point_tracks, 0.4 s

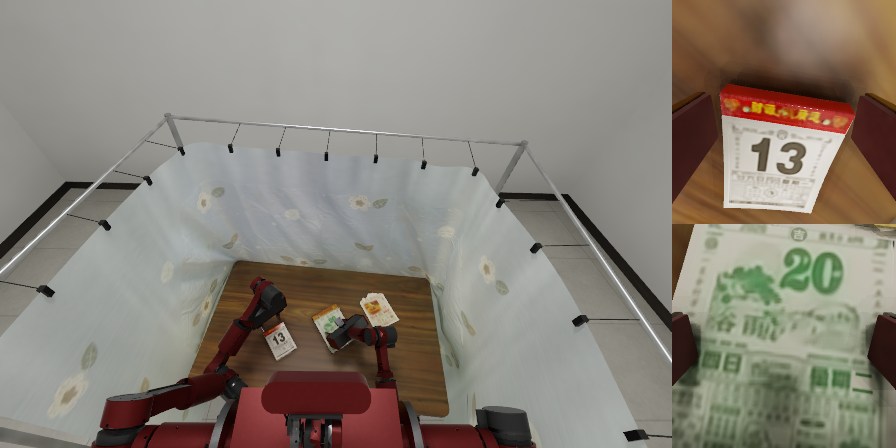R 2 449 1233, -40 22 89, 77 -45 46, 87. L -276 417 1210, -1 71 70, 74 -47 48, 68. Camera 1236, 3 -69 -72
0: (348.6, 331.3, 1.126)
1: (326.6, 336.0, 1.208)
2: (345.7, 320.8, 1.257)
10: (266.0, 308.5, 1.126)
11: (279.4, 316.2, 1.231)
12: (261.7, 329.5, 1.189)

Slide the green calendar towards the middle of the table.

0: (344.0, 327.0, 1.138)
1: (322.6, 332.0, 1.220)
2: (341.2, 317.1, 1.269)
10: (266.0, 308.5, 1.126)
11: (279.4, 316.3, 1.231)
12: (261.7, 329.5, 1.189)
